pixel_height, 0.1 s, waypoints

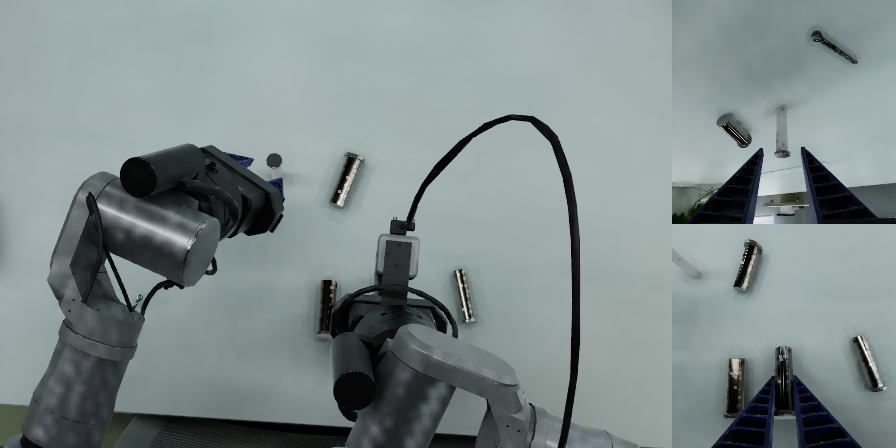R 54 1071 190, -4 85 52, 99 8 -6, 20. L -86 1048 332, 28 87 41, -82 0 57, 40. Camera 1122, 0 97 25, 100 0 0

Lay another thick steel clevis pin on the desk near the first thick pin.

R384299050500500500480 L264174074500500500501
